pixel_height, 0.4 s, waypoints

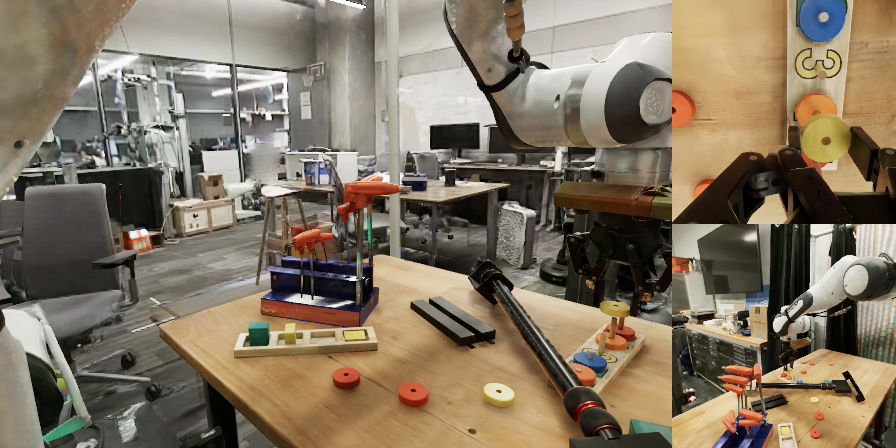R 387 239 531, 0 100 0, -65 0 76, 35. Camera 315, -1 21 98, 100 3 0

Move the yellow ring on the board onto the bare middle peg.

R610306080499500501465
